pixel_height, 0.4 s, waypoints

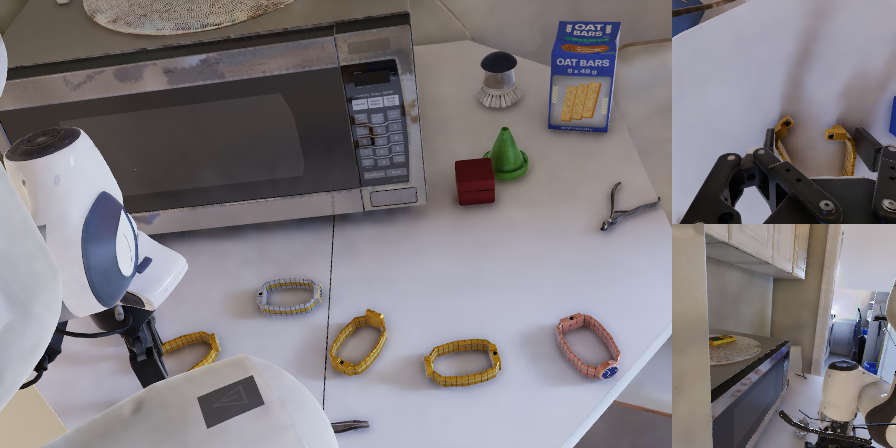R -321 677 535, 0 100 1, -36 -1 93, 74. Camera 691, -10 66 74, 99 15 0

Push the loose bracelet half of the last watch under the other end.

R161369014499500499462
